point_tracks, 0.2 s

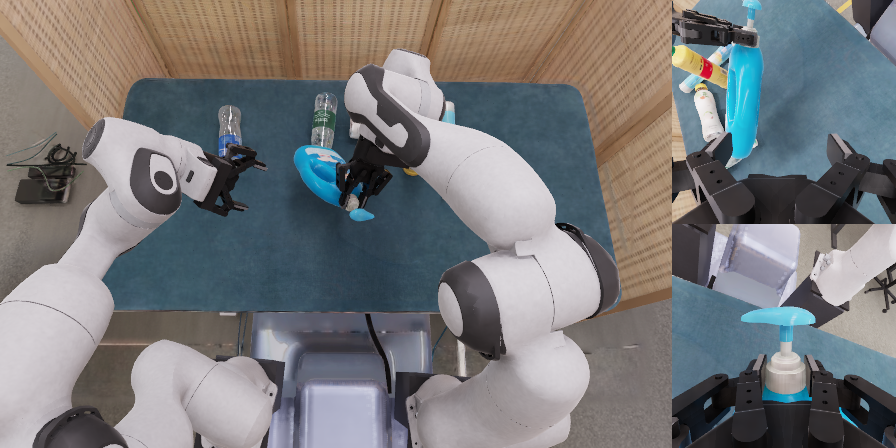R 38 -51 988, -32 82 48, -88 -6 -48, 33. L -174 -77 931, 60 16 78, -46 87 17, 85. Camera 1156, 1 -31 -95
0: (372.0, 153.1, 0.931)
1: (362.9, 202.1, 1.001)
2: (342.4, 200.1, 0.976)
10: (206.1, 172.8, 0.837)
11: (242.7, 209.0, 0.940)
12: (264.2, 165.0, 0.922)

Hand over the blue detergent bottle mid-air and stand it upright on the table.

0: (363.8, 152.2, 0.921)
1: (344.7, 202.1, 0.973)
2: (336.8, 200.0, 0.964)
10: (212.9, 164.0, 0.859)
11: (249.3, 200.0, 0.961)
12: (271.1, 157.6, 0.938)
